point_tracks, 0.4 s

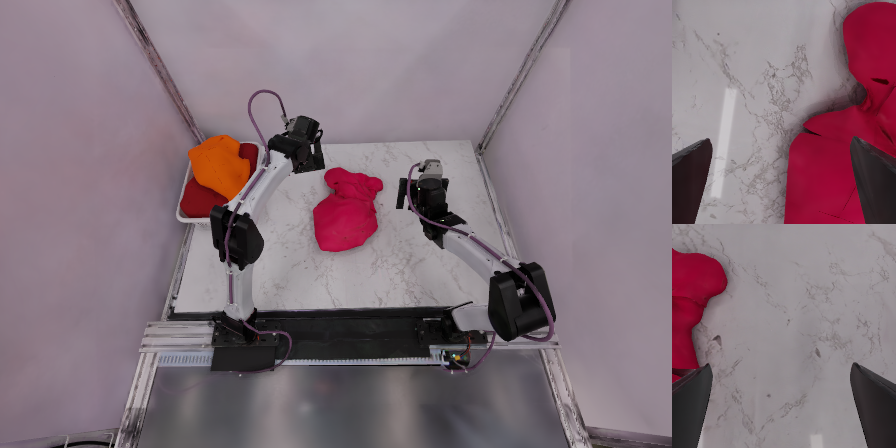R 253 -95 968, 3 -58 82, 100 2 -3, 87. L -109 -180 986, -10 -16 98, 98 -18 6, 86. Camera 972, -3 -49 -87
0: (423.3, 215.1, 0.870)
1: (398.8, 193.9, 0.969)
2: (432.7, 194.4, 0.966)
10: (301.6, 167.7, 0.868)
11: (318.3, 165.5, 0.989)
12: (285.9, 171.2, 0.982)

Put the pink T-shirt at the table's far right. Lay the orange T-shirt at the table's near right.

0: (396.6, 200.1, 0.874)
1: (371.4, 191.8, 0.986)
2: (404.0, 187.9, 0.987)
10: (261.2, 157.7, 0.849)
11: (274.4, 153.4, 0.974)
12: (242.6, 165.8, 0.951)
